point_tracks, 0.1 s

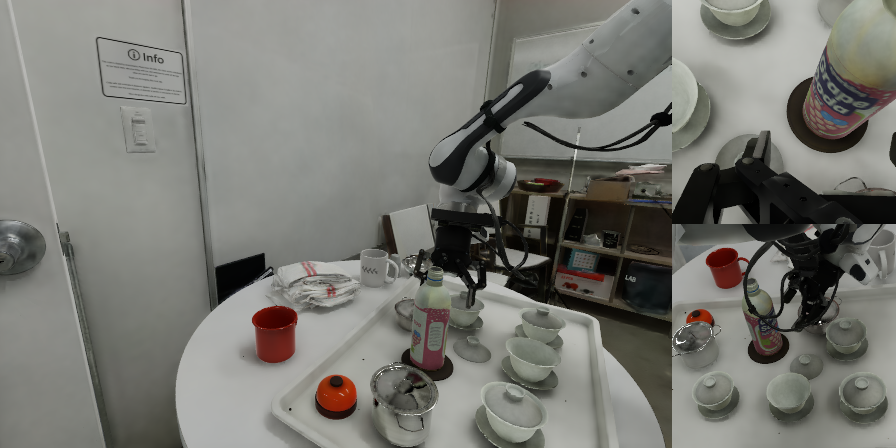R 224 162 667, -24 89 -39, -96 -15 24, 82. Camera 435, 2 -97 -26
0: (451.3, 249.4, 0.714)
1: (471.4, 308.6, 0.655)
2: (419.9, 298.0, 0.680)

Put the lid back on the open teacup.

0: (463.4, 250.2, 0.690)
1: (476.4, 310.4, 0.663)
2: (443.2, 305.6, 0.671)
